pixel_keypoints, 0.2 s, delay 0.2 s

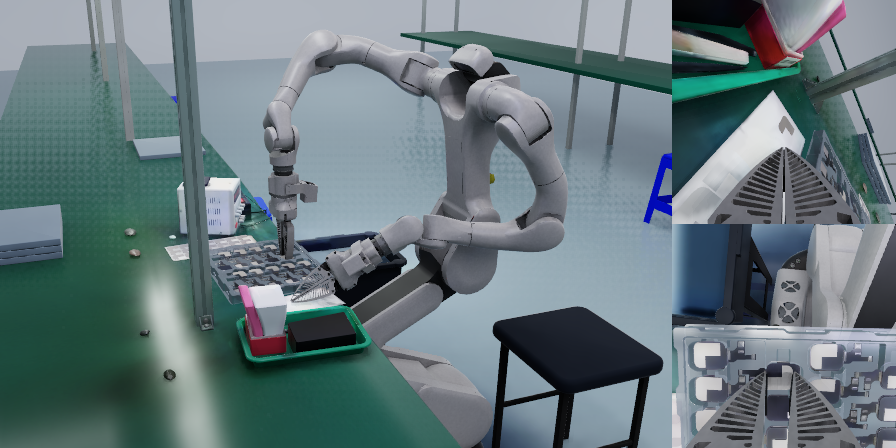R -143 84 2053, 0 94 35, 41 32 -86, 30. L -102 188 1809, -85 52 1, -52 -85 1, 0. Camera 811, 0 -94 -34

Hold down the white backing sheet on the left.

R449483499447536502455548496 L500576500459608500463618500
